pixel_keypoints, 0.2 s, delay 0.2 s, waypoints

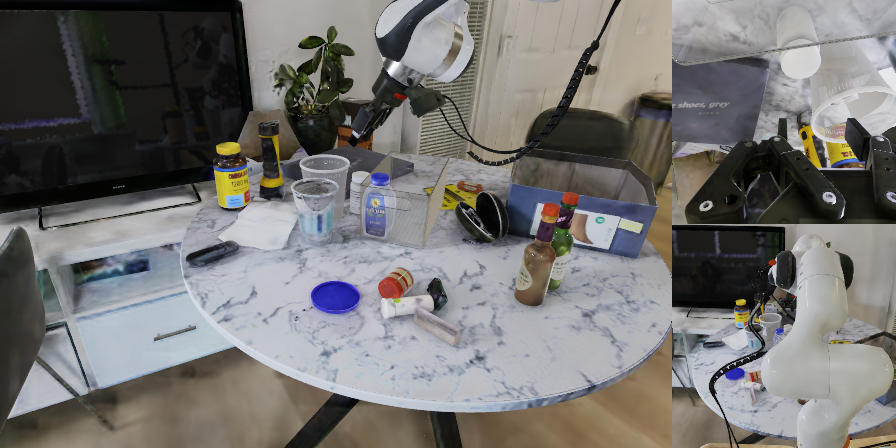R 54 -197 979, -46 66 59, -50 35 -79, 58. Camera 460, 1 -89 -46

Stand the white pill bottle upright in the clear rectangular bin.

R544313512533379504522392509
